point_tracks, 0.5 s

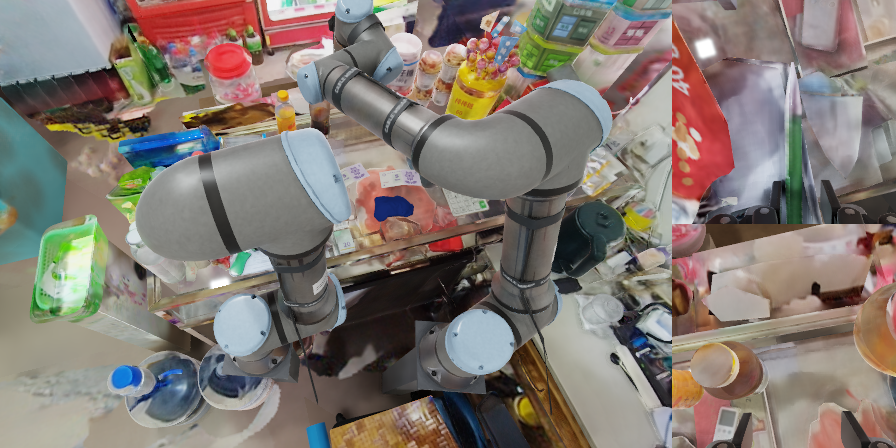R 25 -405 1038, -4 13 99, 100 -7 5, 63. L -168 3 1086, -1 46 89, 100 2 0, 30. Camera 994, 1 -46 -89
0: (347.7, 58.0, 0.919)
1: (330.2, 83.3, 1.035)
2: (358.9, 81.8, 1.040)
10: (274.3, 204.4, 0.979)
11: (288.4, 225.0, 1.086)
12: (271.6, 224.7, 1.086)

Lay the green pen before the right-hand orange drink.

0: (415.1, 72.4, 0.894)
1: (394.0, 92.1, 1.020)
2: (427.5, 101.2, 1.005)
10: (274.8, 204.9, 0.982)
11: (283.6, 225.3, 1.088)
12: (276.8, 225.2, 1.088)
